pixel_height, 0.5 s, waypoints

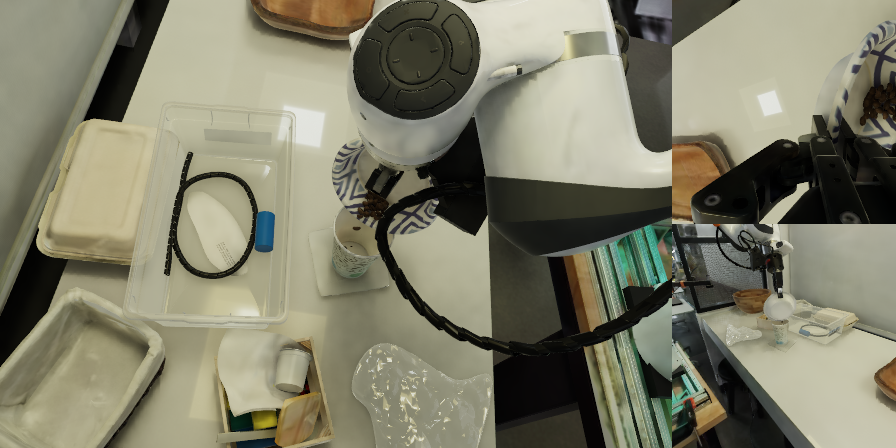R 162 498 367, 24 86 45, -43 51 -74, 11. Camera 751, 14 88 46, 99 -15 0

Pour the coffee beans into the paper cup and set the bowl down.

R397163252514500488499
